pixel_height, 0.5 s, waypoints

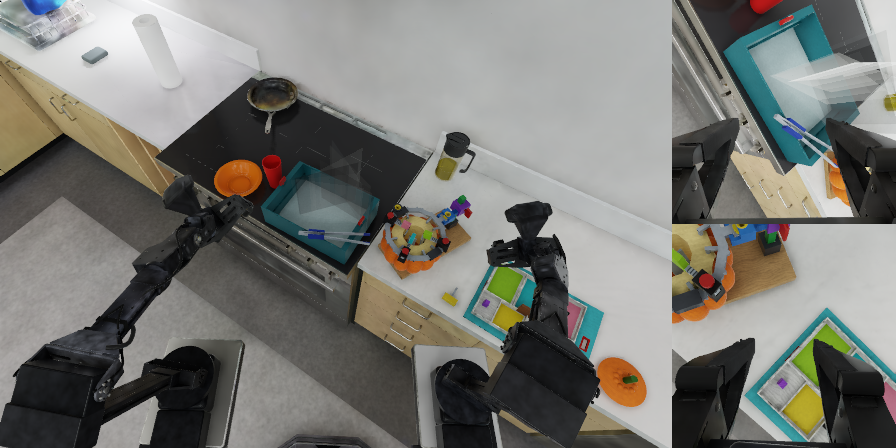R 423 789 408, 5 79 62, 98 -15 12, 46. L -228 745 470, 20 67 72, 74 -58 34, 70. Camera 1082, 1 86 51, 100 -1 0

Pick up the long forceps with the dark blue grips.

R512249261499490518494 L252214314478493484494
